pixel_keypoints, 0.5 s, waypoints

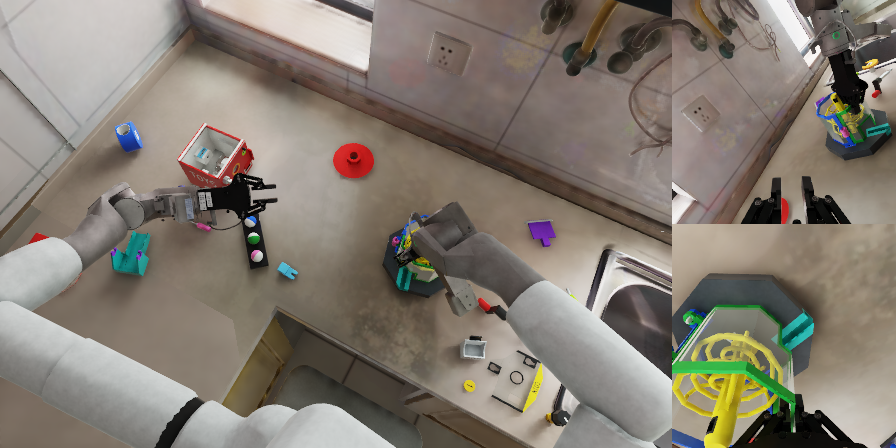R 151 67 971, -12 20 97, -86 46 -21, 3. L -128 -60 891, 99 -9 9, 8 98 15, 19. Camera 1024, 0 -41 -91

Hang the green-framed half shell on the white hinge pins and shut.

R587534500576541501563552499 L374463500437471500435438499
